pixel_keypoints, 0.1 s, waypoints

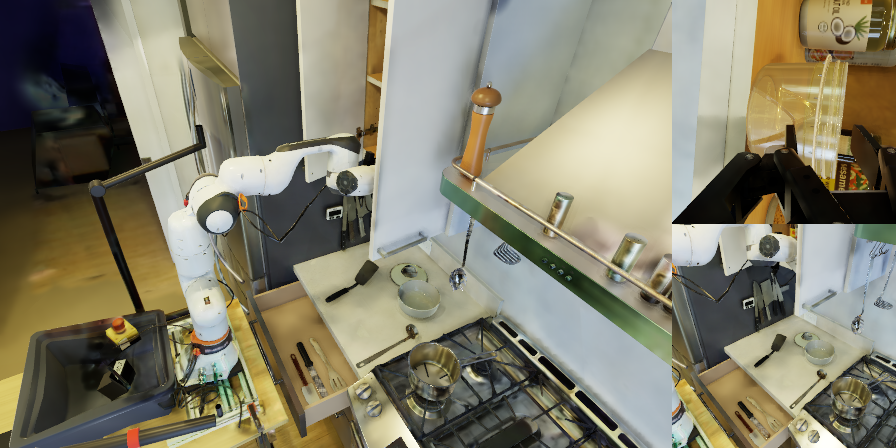R 269 -167 1360, 70 -15 70, 21 -89 -40, 45. Camera 1290, 0 -81 -59

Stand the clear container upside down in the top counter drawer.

R556432501574443502580412499
